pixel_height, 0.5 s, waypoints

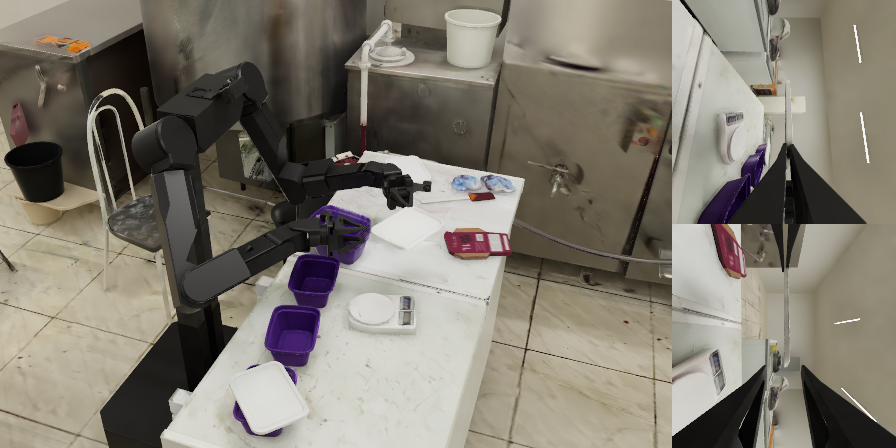R 66 1041 1474, 100 0 6, 0 -100 1, 38. L 205 1040 1606, 27 0 -96, 1 -100 0, 4. Camera 1240, 0 56 83, 100 0 0

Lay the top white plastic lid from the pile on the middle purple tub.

R372232199500502500501 L409207201500500500496
